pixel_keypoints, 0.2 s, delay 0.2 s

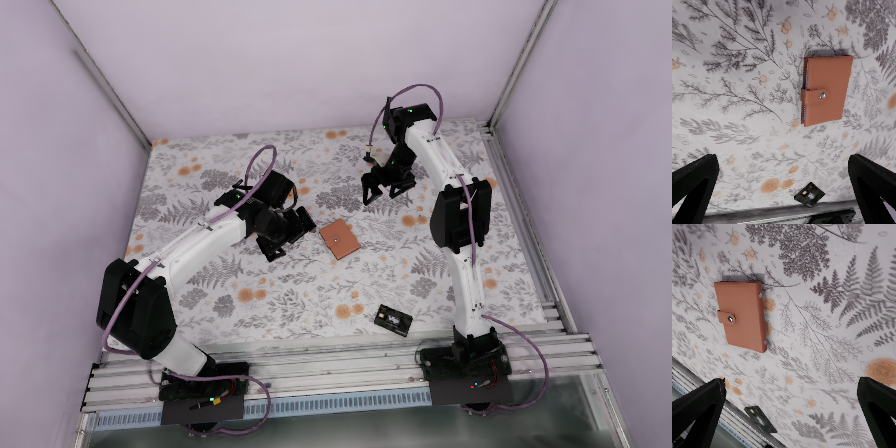R 117 -71 949, -30 65 70, 80 -22 56, 92. L -96 40 886, 35 30 89, 79 -61 -11, 93. Camera 912, -2 -49 -87

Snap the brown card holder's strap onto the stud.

done
